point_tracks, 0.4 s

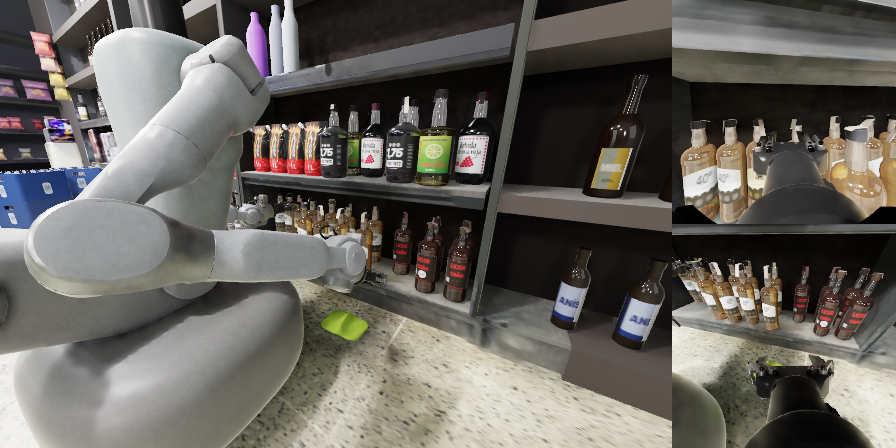R 89 174 771, 27 35 90, 95 6 -31, 97. L -180 -108 1317, 68 -24 70, 73 19 -65, 48. Camera 517, 0 -96 -29
0: (357.5, 274.5, 0.664)
1: (346.8, 278.7, 0.789)
2: (384.5, 283.8, 0.753)
10: (282.3, 207.6, 1.234)
11: (305.7, 204.2, 1.295)
12: (297.3, 202.4, 1.339)

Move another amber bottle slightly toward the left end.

10: (283.8, 208.7, 1.228)
11: (307.2, 205.4, 1.289)
12: (298.7, 203.6, 1.334)
